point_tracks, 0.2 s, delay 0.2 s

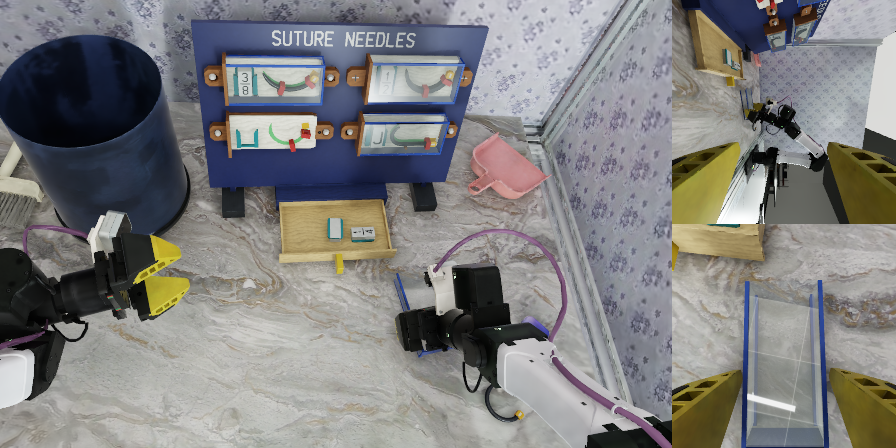R 161 159 882, -21 3 98, 96 -16 21, 85. L -208 61 691, 94 -23 26, 11 -52 -85, 85. Camera 841, 11 -51 -85
0: (464.6, 331.8, 0.764)
1: (403.1, 325.9, 0.871)
2: (461.4, 313.5, 0.893)
10: (78.4, 294.8, 0.660)
11: (170.0, 251.7, 0.646)
12: (182.1, 287.7, 0.735)

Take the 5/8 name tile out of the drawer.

0: (470.3, 324.5, 0.738)
1: (406.4, 320.8, 0.845)
2: (466.5, 308.2, 0.866)
10: (78.4, 294.8, 0.660)
11: (170.0, 251.6, 0.646)
12: (182.1, 287.7, 0.735)
